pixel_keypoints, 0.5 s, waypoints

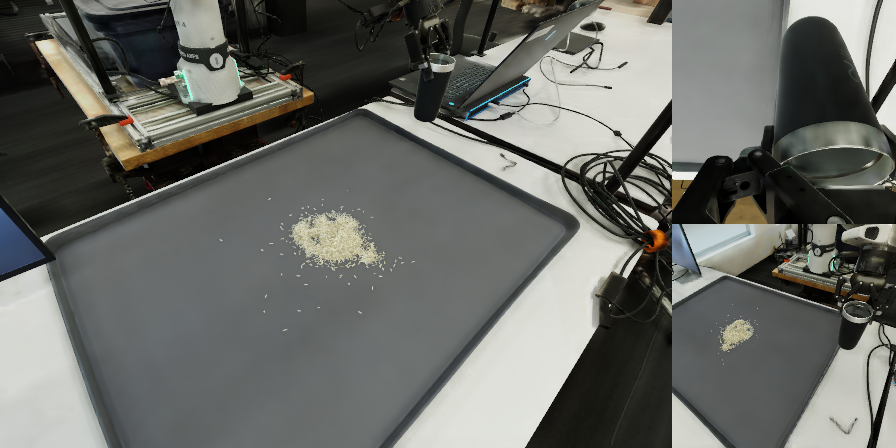R 232 -348 749, 36 84 40, 67 -53 52, 73. Camera 454, 3 -70 -72

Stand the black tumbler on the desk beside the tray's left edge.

R593218559601301570610291543
